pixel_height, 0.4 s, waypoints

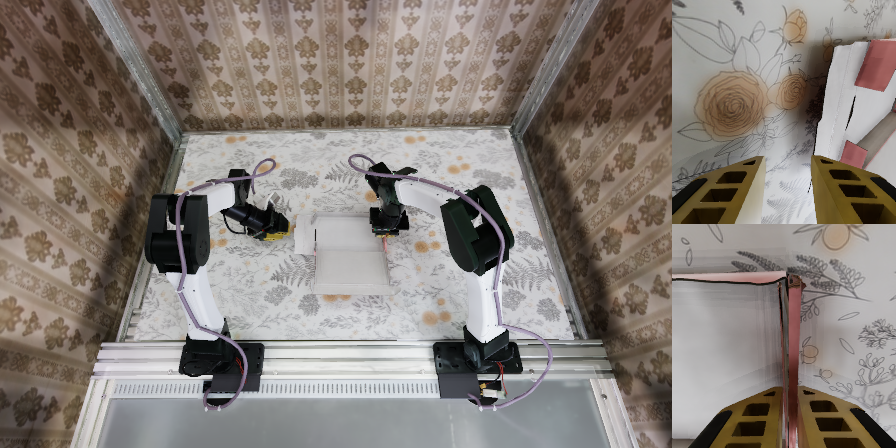R 109 923 504, -7 100 0, 100 7 -1, 5. L -178 914 504, 63 78 -3, 78 -63 2, 24. Camera 946, -3 86 50, 100 3 0

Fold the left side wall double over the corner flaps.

R384234022500500500495 L289234029505502492501
